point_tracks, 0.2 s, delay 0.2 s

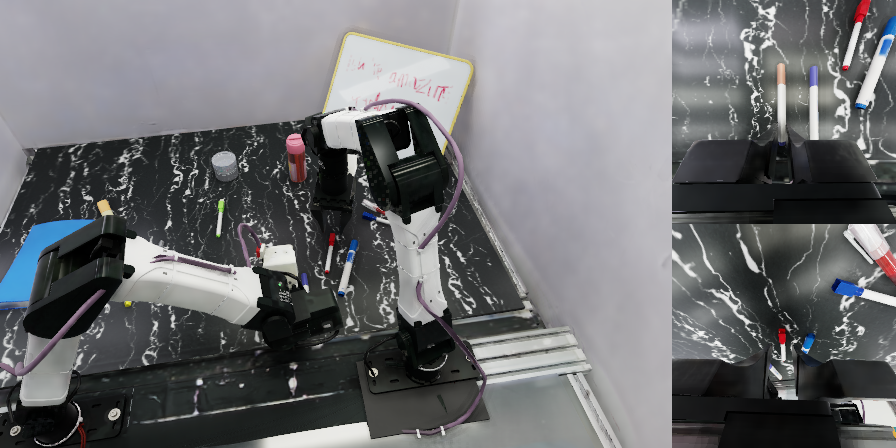R -6 2 963, 3 62 78, 99 9 -11, 34. L -103 172 846, -13 -13 98, 99 -11 12, 11. Camera 765, 0 -67 -75
0: (331.2, 187.3, 0.869)
1: (321.0, 223.8, 0.966)
2: (345.4, 226.0, 0.960)
10: (283.6, 337.2, 0.728)
11: (290.9, 312.1, 0.848)
12: (274.6, 314.3, 0.844)

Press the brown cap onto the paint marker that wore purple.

0: (331.7, 187.0, 0.871)
1: (321.2, 223.1, 0.968)
2: (345.7, 225.3, 0.963)
10: (283.6, 337.2, 0.728)
11: (287.9, 312.5, 0.847)
12: (277.5, 313.9, 0.845)
